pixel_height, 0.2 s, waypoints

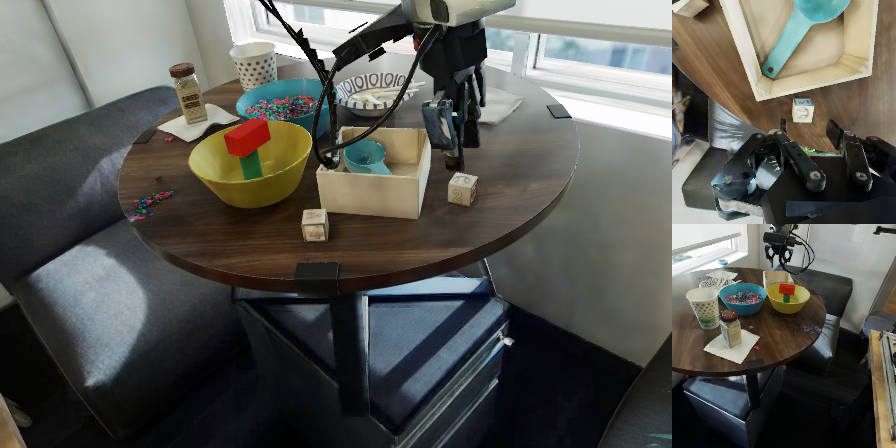R 128 301 514, 14 99 -7, 51 -2 86, 57. Camera 371, -6 61 79, 99 11 0

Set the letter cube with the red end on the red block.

R465152072497500500501
